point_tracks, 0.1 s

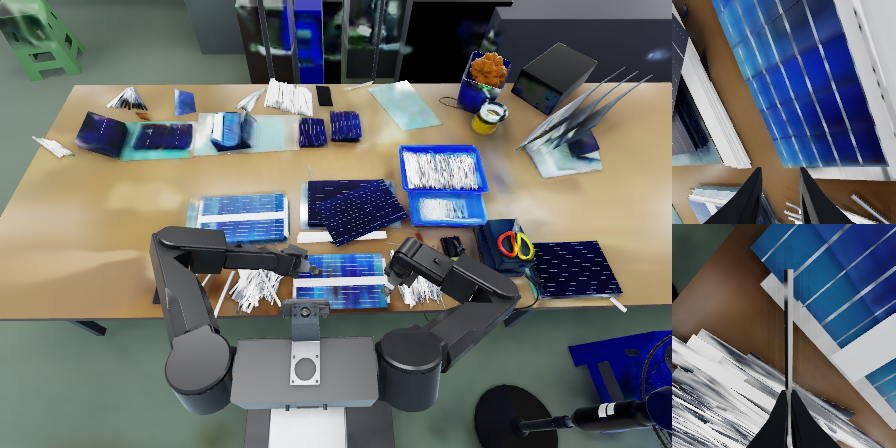R 217 201 1247, 1 54 84, -77 -53 35, 2. L -120 126 1263, 24 5 97, -36 93 4, 24. Camera 1197, 1 -53 -85
0: (403.4, 266.7, 1.145)
1: (401.1, 283.7, 1.243)
2: (395.8, 279.9, 1.251)
10: (289.6, 261.8, 1.147)
11: (299.7, 265.7, 1.264)
12: (304.1, 254.1, 1.262)

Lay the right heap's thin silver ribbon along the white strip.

0: (395.8, 264.7, 1.145)
1: (392.2, 281.9, 1.243)
2: (388.0, 277.9, 1.251)
10: (283.6, 265.8, 1.157)
11: (295.8, 267.9, 1.275)
12: (301.4, 255.3, 1.268)
